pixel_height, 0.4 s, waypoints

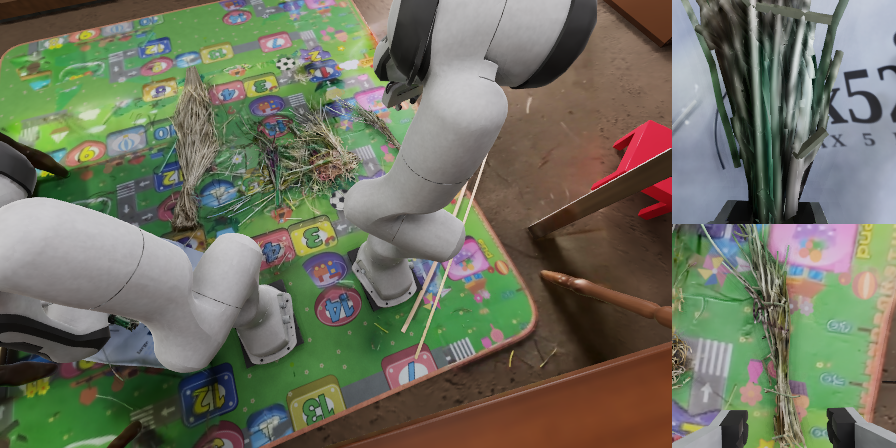R 235 671 705, -1 100 0, 86 1 51, 46. L -647 794 27, 2 100 1, 36 -1 93, 18. Camera 860, 0 93 37, 100 0 0

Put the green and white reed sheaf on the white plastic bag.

R406104190500500500499 L116318042499501501482
